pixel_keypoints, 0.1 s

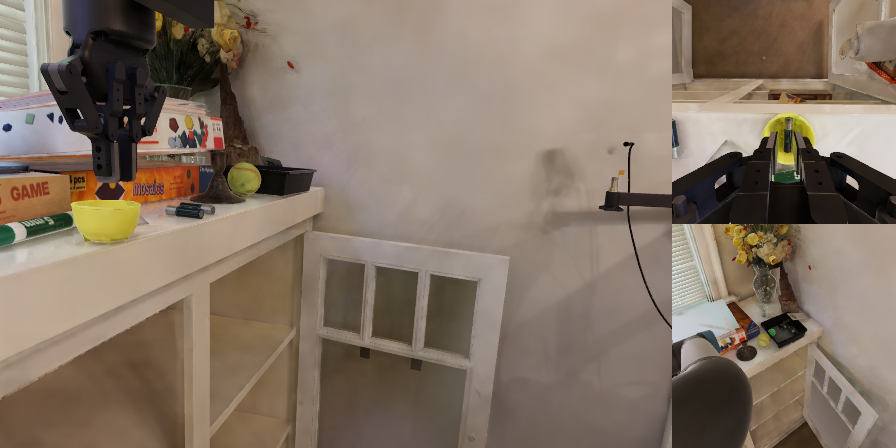R -210 -60 407, -5 98 18, -24 16 -96, 15. Camera 103, 6 -98 -18

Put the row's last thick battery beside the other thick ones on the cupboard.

R345142527
